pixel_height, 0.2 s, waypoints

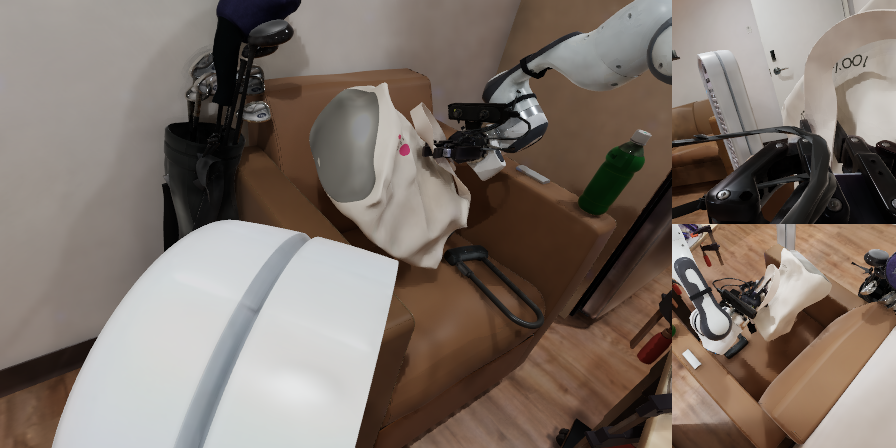R 235 343 727, -74 -16 -66, -67 26 69, 21. Camera 482, 6 60 80, 100 -9 0

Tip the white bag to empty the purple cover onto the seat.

R427152135485501513479
